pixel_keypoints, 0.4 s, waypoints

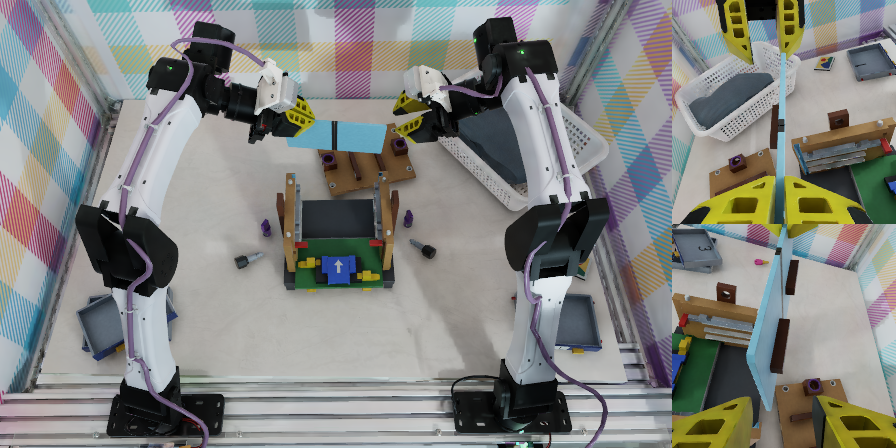R 109 -174 854, -86 20 47, -8 -96 26, 30. L -47 -172 839, 93 17 34, -8 96 -26, 4. Camera 967, -1 -50 -87

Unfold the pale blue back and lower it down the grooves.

R659403513584444502590375520 L405322524473357524474345527
